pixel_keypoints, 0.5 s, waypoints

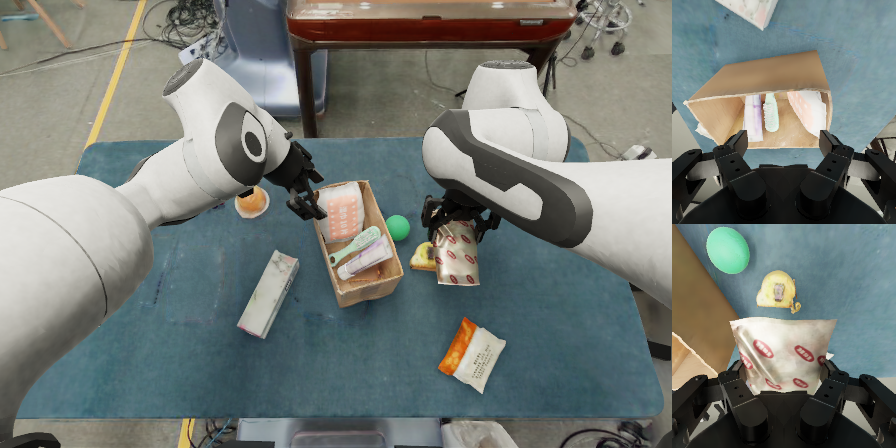R 232 28 715, 0 75 66, 100 3 -3, 75. L -32 -54 710, 49 40 77, -10 -86 51, 79. Camera 859, -1 -41 -91

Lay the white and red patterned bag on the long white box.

R627441459584513466633524460 L453435451493440454482517480
